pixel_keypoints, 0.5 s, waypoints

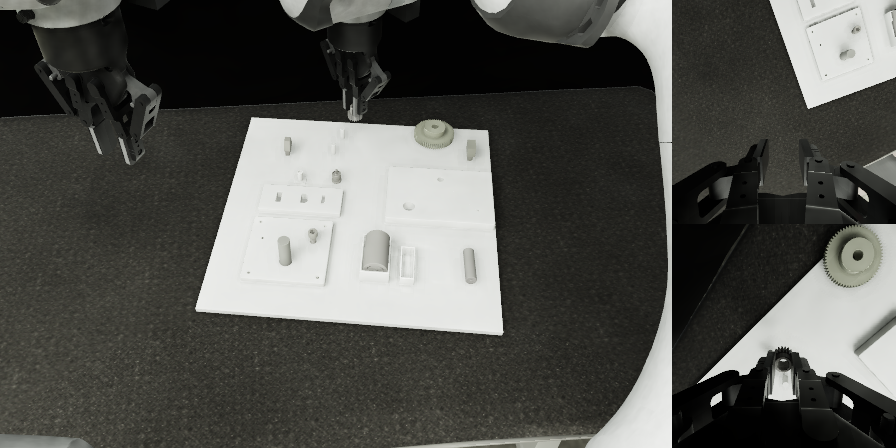R 28 -185 1011, 2 67 74, 63 57 -53, 14. L -223 -85 689, 1 67 74, 90 32 -30, 27. Camera 706, -1 -67 -74

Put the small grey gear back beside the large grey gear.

R569242485559342482569352489 L249223500302386500265367500
